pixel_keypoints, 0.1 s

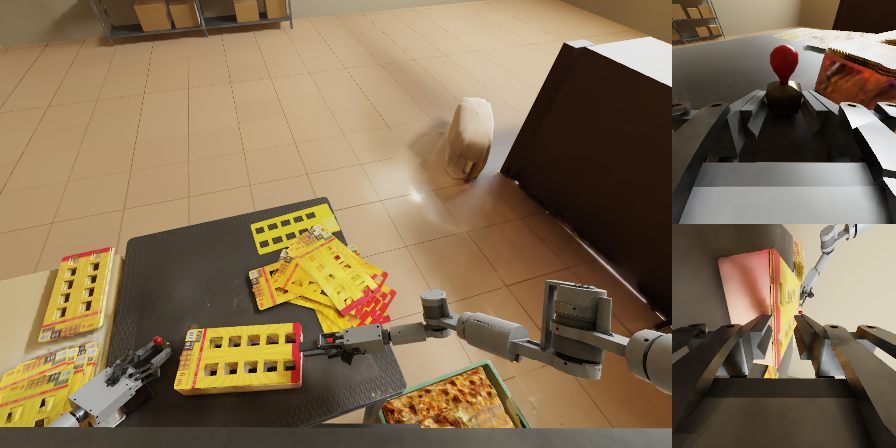R -77 330 844, -96 21 16, -26 -62 -74, 25. L -496 353 897, 39 -36 85, 90 32 -28, 37. Base. Camera 940, 0 -66 -76

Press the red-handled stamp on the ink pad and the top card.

R515676500474691503467681496 L284738500335697497314679504 B500500500
